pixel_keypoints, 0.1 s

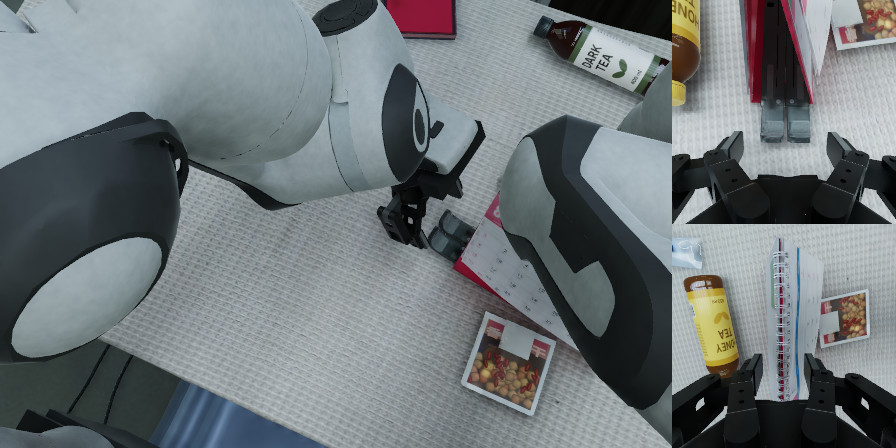R 260 12 734, 0 35 94, -56 77 -29, 38. L 127 -11 894, 37 55 75, -56 78 -29, 74. Camera 885, 0 -35 -94

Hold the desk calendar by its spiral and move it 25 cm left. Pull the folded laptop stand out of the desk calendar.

R791456514760488513732558512 L575408509583540507622450508
